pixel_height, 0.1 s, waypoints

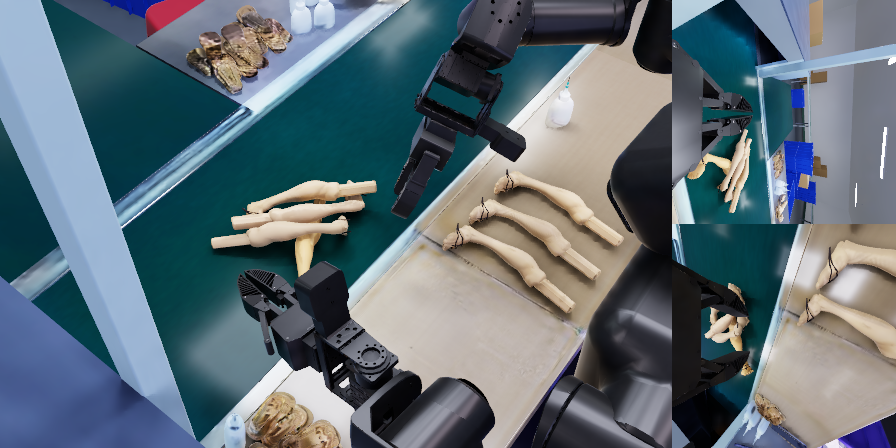R 94 920 809, -39 89 -24, -14 -32 -94, 62. L -118 806 571, -65 22 72, 75 3 67, 5. Camera 1025, -1 77 64, 100 1 0

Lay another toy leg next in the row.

R367201110519491506500 L250284220500500500499
